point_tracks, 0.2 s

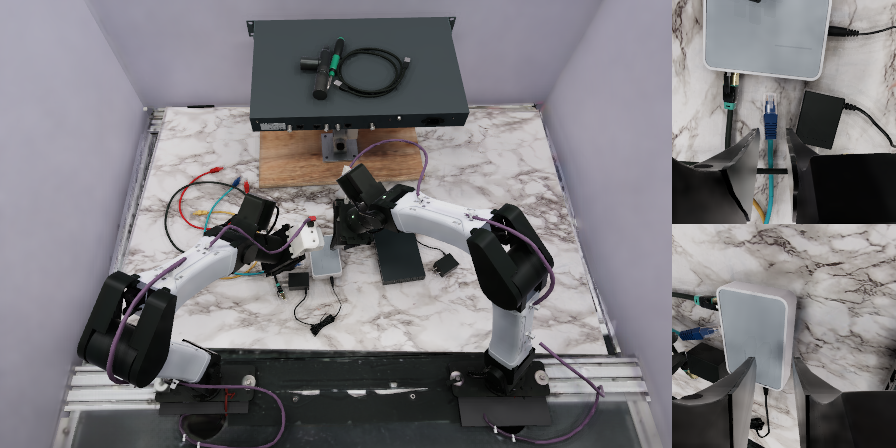R 11 42 1013, -42 19 89, 91 2 42, 30. L -104 83 993, 59 17 79, 26 89 -38, 23. Camera 965, 0 -49 -87
0: (365.6, 233.5, 0.907)
1: (331.0, 242.2, 1.003)
2: (350.3, 242.3, 1.024)
10: (251.4, 254.6, 0.898)
11: (292.5, 269.3, 0.985)
12: (288.3, 252.1, 1.002)

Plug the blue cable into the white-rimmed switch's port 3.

0: (365.5, 233.3, 0.910)
1: (331.1, 242.3, 1.006)
2: (350.1, 242.5, 1.027)
10: (251.3, 254.2, 0.899)
11: (292.6, 268.3, 0.986)
12: (288.4, 251.3, 1.002)
